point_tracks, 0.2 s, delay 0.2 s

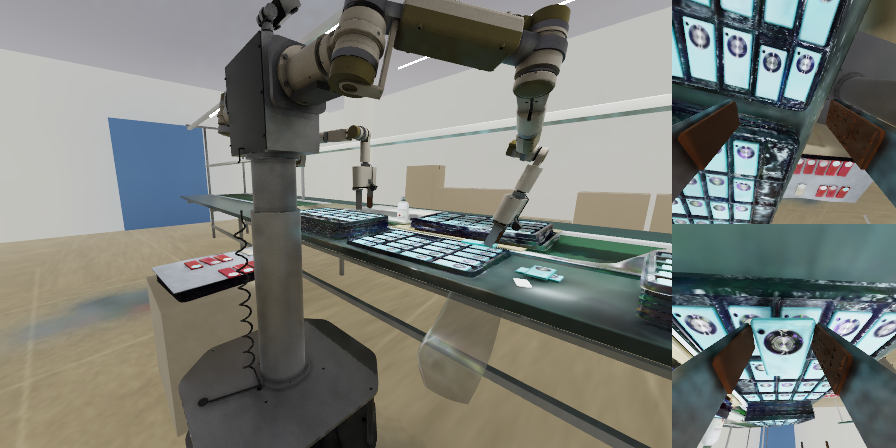R 537 59 889, -26 88 39, -71 9 -69, 54. L 125 -80 1133, 1 99 17, -59 14 -79, 84. Camera 283, 0 -98 -18
0: (510.3, 209.7, 0.843)
1: (495.1, 239.8, 0.915)
2: (488.8, 242.8, 0.863)
10: (364.8, 177.9, 1.112)
11: (358.3, 206.7, 1.092)
12: (370.3, 204.7, 1.174)

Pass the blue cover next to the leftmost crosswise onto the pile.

0: (573.5, 220.3, 0.703)
1: (551.2, 254.6, 0.774)
2: (545.6, 258.7, 0.735)
10: (364.9, 177.9, 1.112)
11: (358.4, 206.7, 1.092)
12: (370.3, 204.7, 1.174)
